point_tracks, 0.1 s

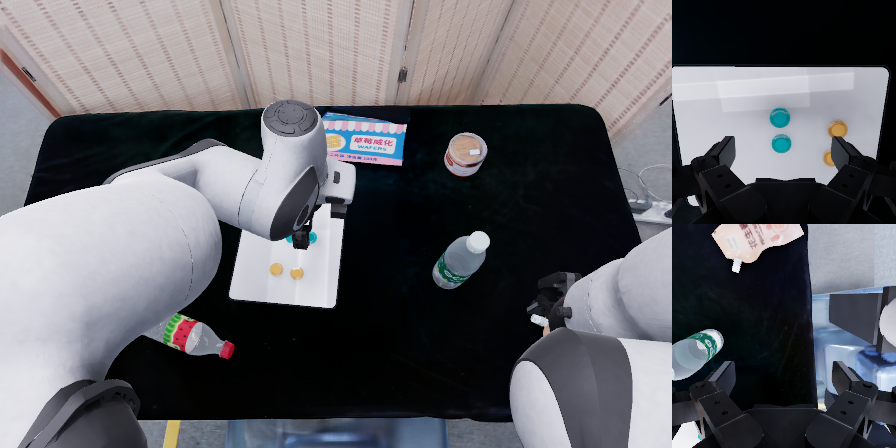R 261 157 532, 2 43 90, -10 90 -42, 85. L -57 -4 821, 0 40 92, -11 91 -39, 85. Camera 857, -1 -39 -92
0: (590.3, 327.8, 0.424)
1: (535.7, 306.2, 0.554)
2: (544.4, 390.4, 0.510)
10: (302.8, 193.6, 0.711)
11: (303.6, 246.6, 0.800)
12: (310.6, 198.2, 0.842)

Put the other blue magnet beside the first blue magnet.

10: (299.3, 193.9, 0.663)
11: (301.5, 250.3, 0.753)
12: (308.9, 198.8, 0.794)
